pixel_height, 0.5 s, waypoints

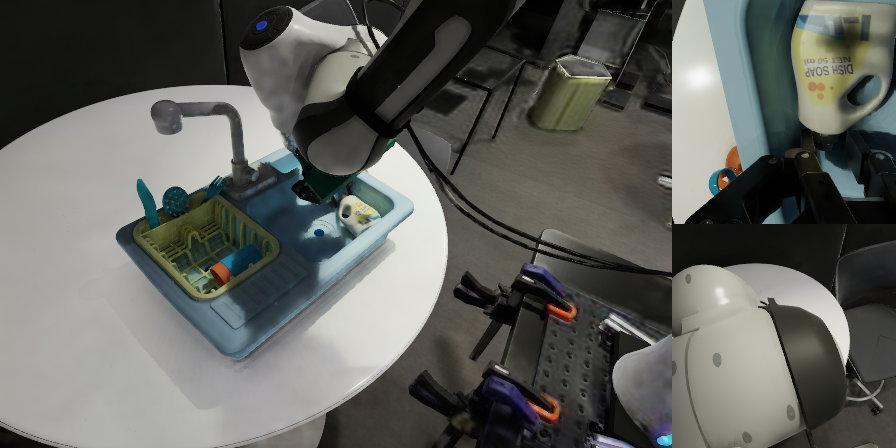R 55 485 565, 34 91 25, -73 42 -54, 25. Camera 547, 7 70 71, 99 -10 0

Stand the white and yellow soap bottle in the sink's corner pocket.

R339195063500500500475
